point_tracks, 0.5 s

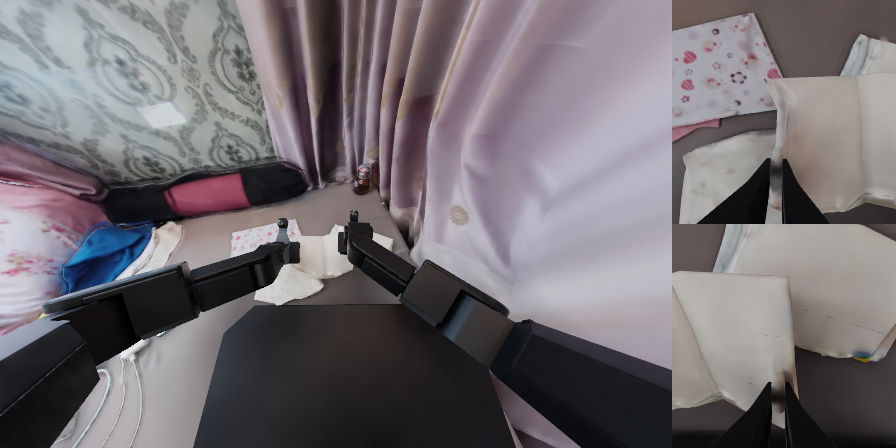R 54 91 663, -3 39 92, 100 4 2, 9. L -156 95 660, 7 8 99, 100 -2 -7, 9. Base. Camera 757, -1 -53 -85
0: (355.7, 238.8, 0.553)
1: (347.3, 249.5, 0.663)
2: (355.4, 249.8, 0.664)
10: (278.9, 253.8, 0.541)
11: (295.6, 251.0, 0.659)
12: (287.6, 251.1, 0.661)
base: (0.000, 0.000, 0.000)

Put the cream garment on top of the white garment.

0: (355.7, 238.7, 0.553)
1: (348.5, 249.5, 0.663)
2: (354.2, 249.7, 0.664)
10: (279.0, 253.7, 0.541)
11: (294.4, 251.1, 0.660)
12: (288.8, 251.1, 0.661)
base: (-0.014, 0.020, 0.041)
